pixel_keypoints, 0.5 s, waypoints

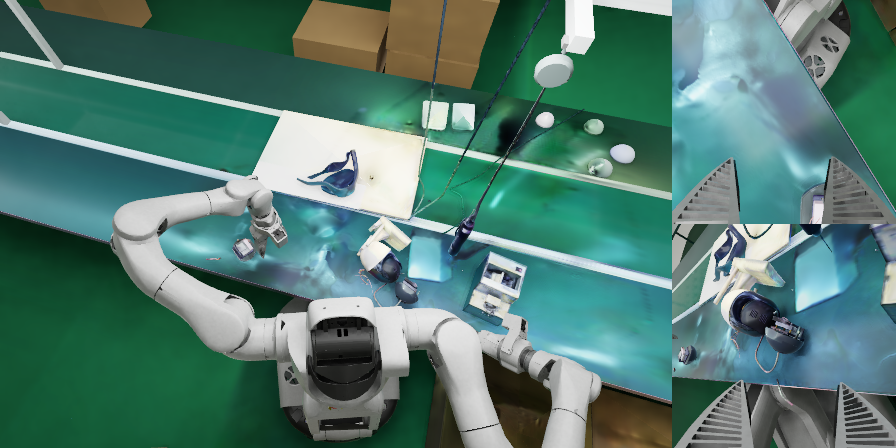R 369 314 1184, -50 -13 85, 73 46 50, 86. L -222 80 1354, 0 49 87, -75 57 -32, 88. Camera 1368, -1 -49 -87

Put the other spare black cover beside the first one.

R651673500607641498629660502 L396497524389534522417508522
